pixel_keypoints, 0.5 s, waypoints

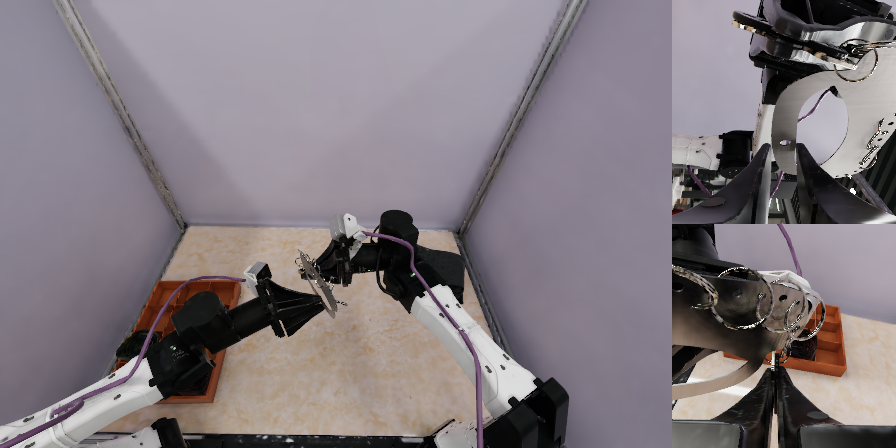R -60 98 566, -99 8 -10, -12 -78 61, 4. L -39 141 511, 88 -37 29, -17 -82 -54, 17. Camera 857, 2 -70 -71

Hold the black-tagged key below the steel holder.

R524543527468559530466547512 L415660561476617548476623543
